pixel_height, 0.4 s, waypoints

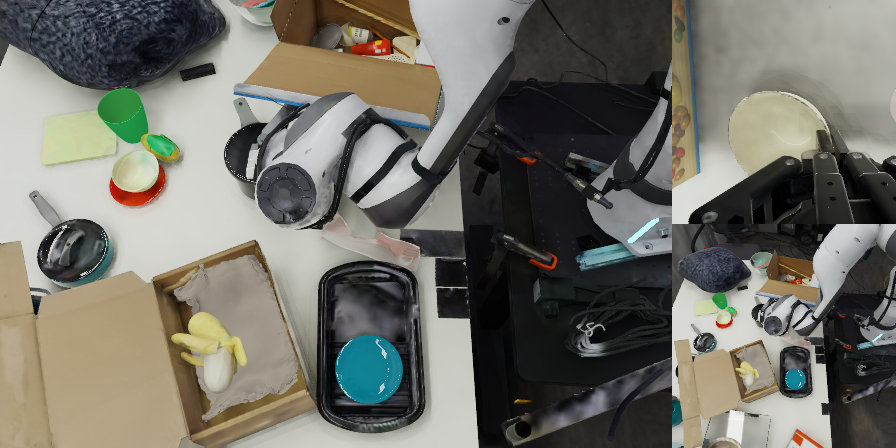R -44 827 495, 8 85 52, -12 53 -84, 5. Camera 854, -3 89 46, 100 3 0

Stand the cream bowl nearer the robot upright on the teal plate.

R357224080499452499495
